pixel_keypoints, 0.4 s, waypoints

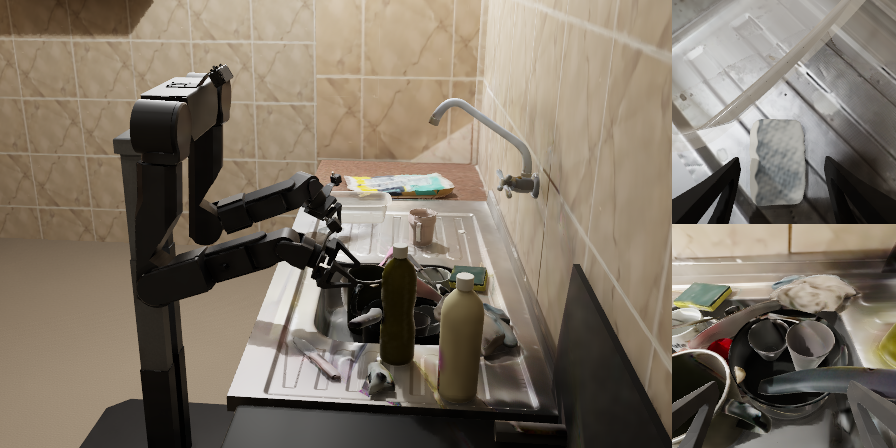R 41 113 1696, 91 40 8, -8 36 -93, 100. L -16 -12 2236, 42 62 66, 69 26 -68, 65. Camera 789, 0 -94 -34

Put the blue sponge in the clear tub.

R470542500519558498516589502 L477457500505502498484491501
